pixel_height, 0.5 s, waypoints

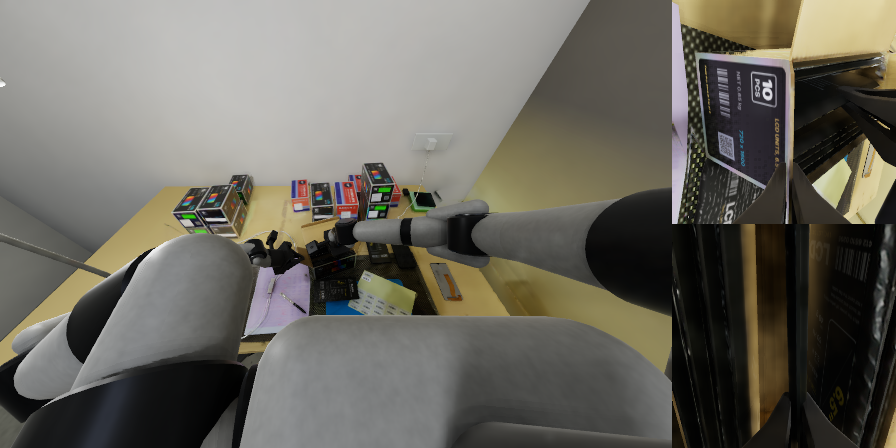R -3 612 442, -7 97 21, -37 -23 90, 5. L -124 577 383, 65 63 42, 60 -77 22, 2. Base. Camera 701, 0 72 69, 100 0 0

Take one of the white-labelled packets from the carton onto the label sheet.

R335251093498501500495 L301258125500500500499 B500500500
